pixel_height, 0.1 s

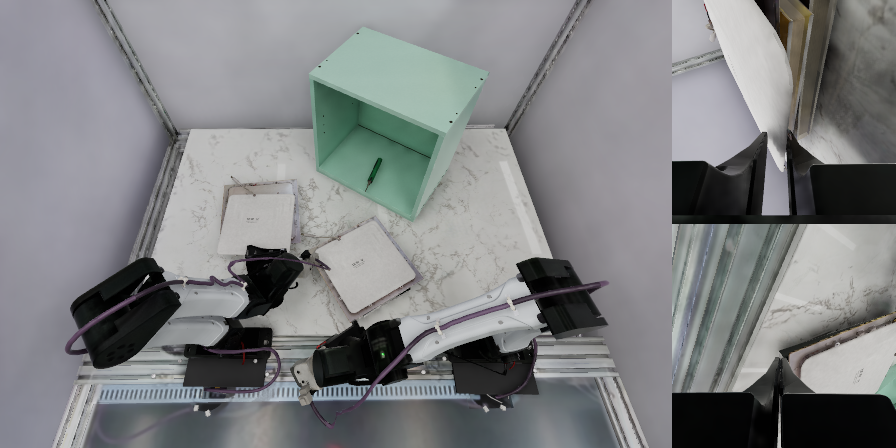R 20 764 167, -38 87 31, -44 -47 77, 0. L -217 791 392, -21 47 86, 4 88 -47, 14. Camera 838, 0 86 51, 100 0 0

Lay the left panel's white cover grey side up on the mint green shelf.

R347337072501499498500 L257252042499503494486
